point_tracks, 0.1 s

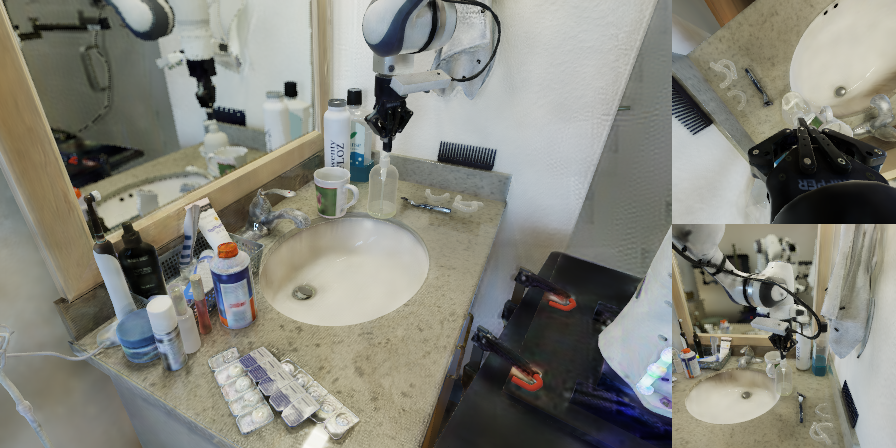R 123 -186 928, 0 85 52, -84 28 -46, 0. Camera 496, 0 -86 -51
0: (390.8, 95.1, 0.865)
1: (390.5, 145.7, 0.932)
2: (384.0, 147.3, 0.923)

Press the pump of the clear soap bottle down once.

0: (392.8, 92.6, 0.855)
1: (392.5, 144.0, 0.922)
2: (385.8, 145.6, 0.913)
